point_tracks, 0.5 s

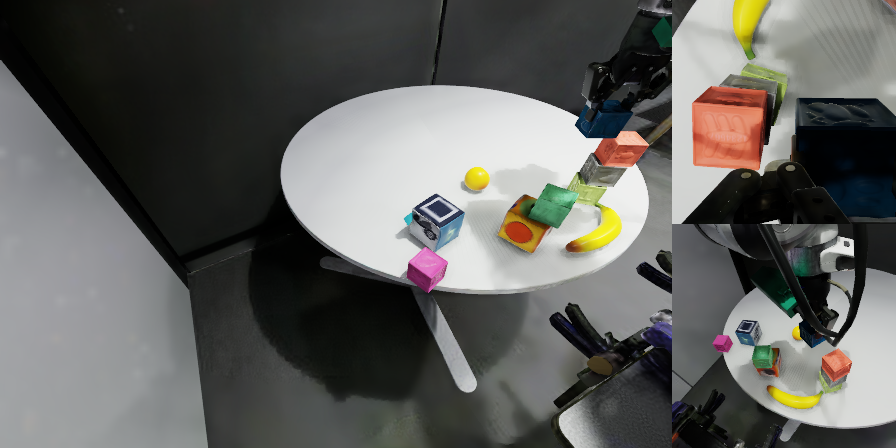R 516 -208 570, 6 69 72, -99 -3 11, 48. Camera 524, -8 -70 -71
0: (649.2, 44.7, 0.484)
1: (625.1, 115.1, 0.566)
2: (586.4, 115.5, 0.574)

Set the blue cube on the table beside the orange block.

0: (586.0, 84.6, 0.541)
1: (564.4, 143.6, 0.623)
2: (549.5, 143.3, 0.629)
